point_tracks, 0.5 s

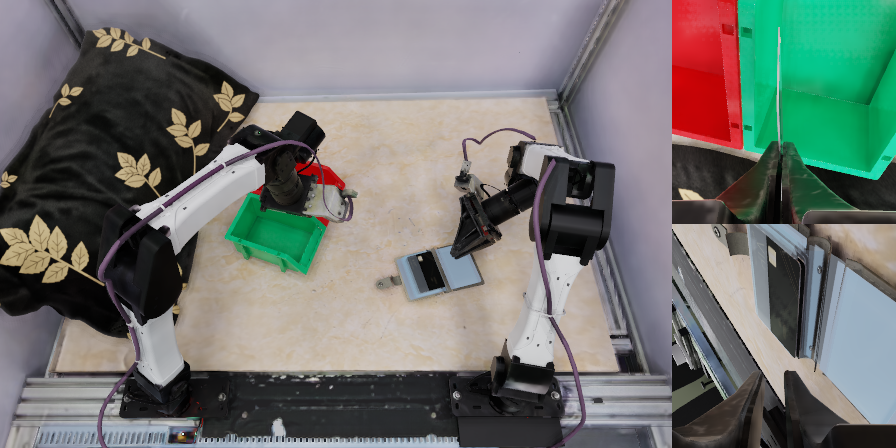R 247 53 987, -78 48 40, 57 28 77, 12. L -110 -39 957, 12 31 94, -25 93 -28, 1. Camera 953, -4 -49 -87
0: (510.2, 221.3, 0.939)
1: (453.2, 247.9, 0.974)
2: (459.2, 251.6, 0.999)
10: (265.5, 180.5, 0.843)
11: (279.3, 209.4, 0.954)
12: (282.2, 199.9, 0.959)

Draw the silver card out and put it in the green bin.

0: (510.0, 221.5, 0.941)
1: (453.3, 248.3, 0.977)
2: (459.3, 251.9, 1.002)
10: (268.1, 196.8, 0.887)
11: (278.2, 226.3, 0.994)
12: (281.1, 217.7, 1.001)
